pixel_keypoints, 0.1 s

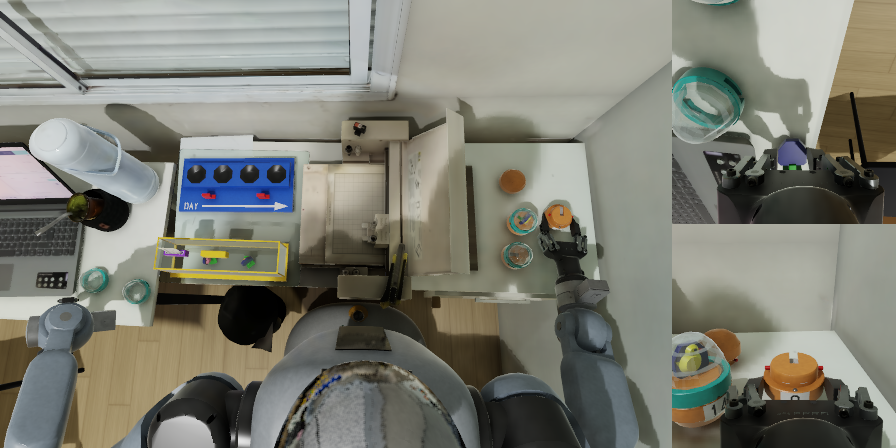R 568 -19 984, 10 -86 50, 100 8 -6, 64. L -696 230 991, -57 9 82, 1 100 -10, 31. Camera 1002, -5 -22 -97

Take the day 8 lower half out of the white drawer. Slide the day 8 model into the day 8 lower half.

R730551497712487496728489498 L233639498233637500233625497
